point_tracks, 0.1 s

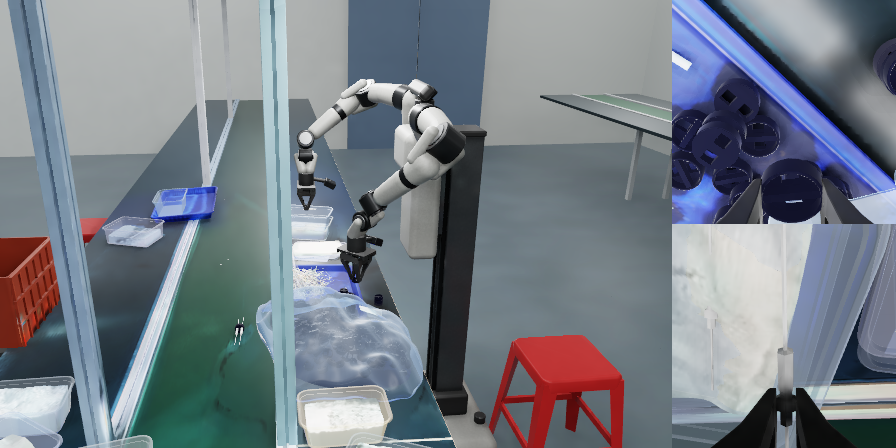R -111 -64 2213, -1 94 35, 6 35 -93, 7. L 59 158 1753, 0 94 34, 78 22 -59, 23. Camera 833, 0 -94 -34
0: (306.0, 176.1, 2.171)
1: (306.4, 205.8, 2.226)
2: (306.5, 208.2, 2.200)
10: (356.6, 239.5, 1.713)
11: (361.8, 279.2, 1.740)
12: (350.2, 275.3, 1.766)

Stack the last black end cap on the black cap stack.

0: (303.8, 177.1, 2.202)
1: (304.8, 206.7, 2.255)
2: (304.2, 208.6, 2.234)
10: (368.6, 239.1, 1.704)
11: (372.6, 278.7, 1.734)
12: (362.4, 275.2, 1.756)
